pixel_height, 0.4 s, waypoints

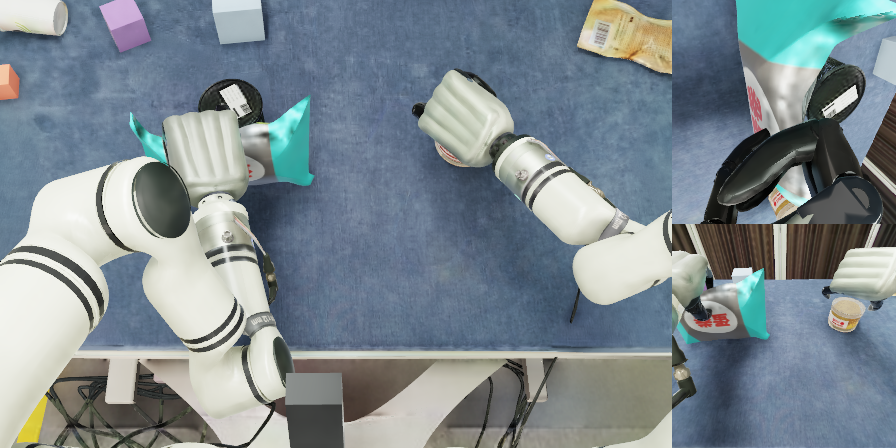R 166 758 469, 17 94 30, -87 0 49, 89, tips -34 78 130, -45 155 135, -44 80 83, -55 83 62, -71 78 51. L -138 732 414, 21 86 46, -7 -45 89, 29, tips 21 97 108, 50 126 138, 49 78 90, 57 81 65, 73 78 54. Camera 850, 0 92 40, 100 0 0

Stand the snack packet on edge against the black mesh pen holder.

R463132065500500500507t500500500i500500500 L223147114500501500489t500500500i500501500
